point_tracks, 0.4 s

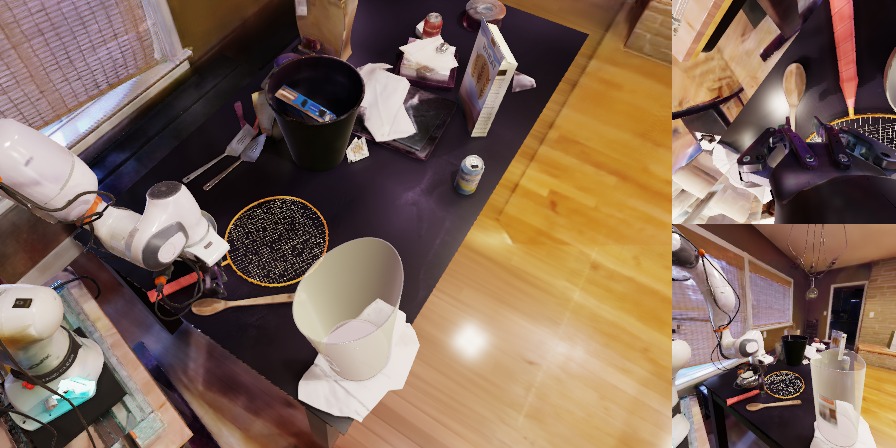R -292 159 1199, 16 67 73, -15 -72 68, 44. Camera 1174, 0 -53 -85
0: (204.6, 257.4, 1.111)
1: (221.3, 296.7, 1.177)
2: (221.8, 276.4, 1.221)

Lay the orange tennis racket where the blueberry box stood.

0: (175.4, 251.5, 1.110)
1: (187.9, 288.5, 1.187)
2: (184.7, 267.8, 1.224)
